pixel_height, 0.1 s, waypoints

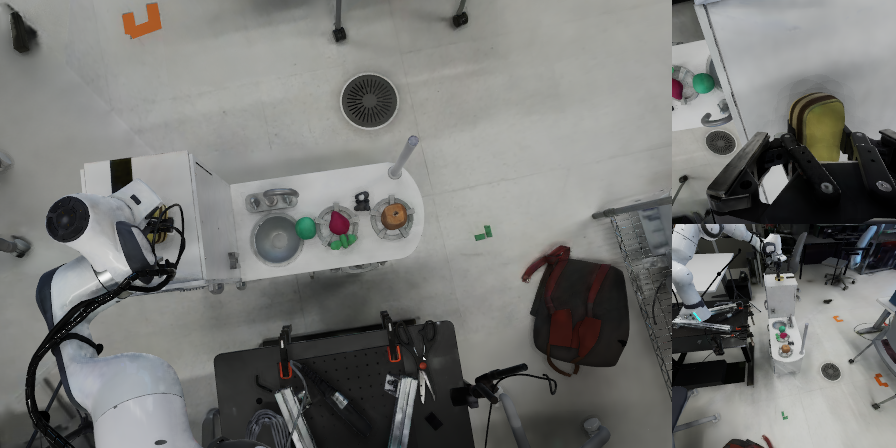R -402 1030 100, -1 100 6, -100 -1 0, 43. Camera 1439, -1 99 10, 100 1 0

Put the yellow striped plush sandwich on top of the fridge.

R156227410499499499460
